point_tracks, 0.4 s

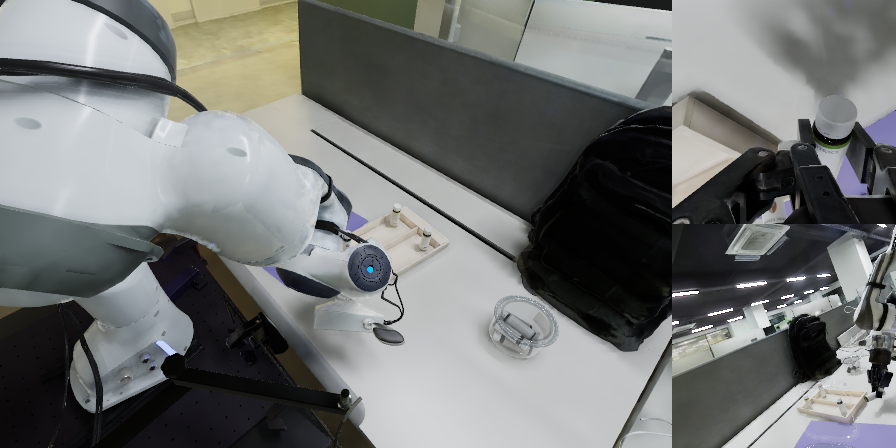R -3 140 855, -16 22 96, -98 -12 -13, 23. Camera 753, 0 -71 -70
0: (343.5, 278.5, 0.740)
1: (343.4, 283.3, 0.858)
2: (325.9, 281.5, 0.853)

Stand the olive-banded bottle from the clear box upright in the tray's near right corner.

0: (379.4, 262.0, 0.734)
1: (356.6, 269.3, 0.844)
2: (352.2, 262.1, 0.843)
